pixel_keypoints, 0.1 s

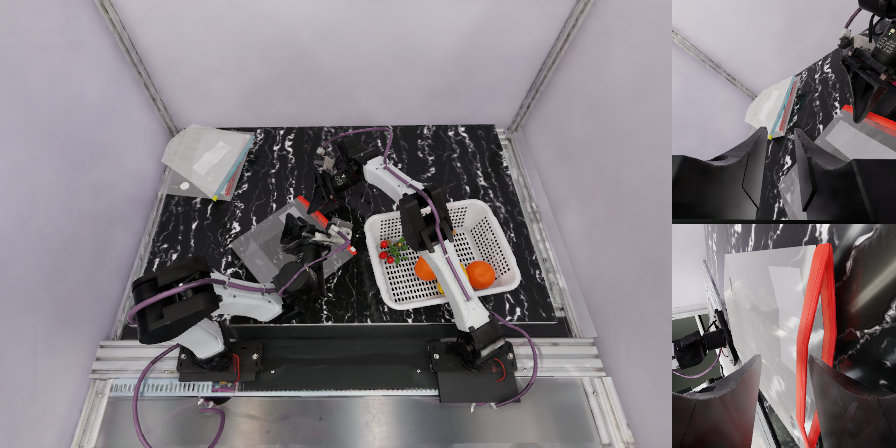R -62 -40 1071, -83 44 34, 43 12 89, 44. L -92 -11 849, -10 -90 42, 73 22 64, 27. Camera 948, -1 -51 -86

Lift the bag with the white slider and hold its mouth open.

R513451502474477505483481498 L463566500467496497453490503
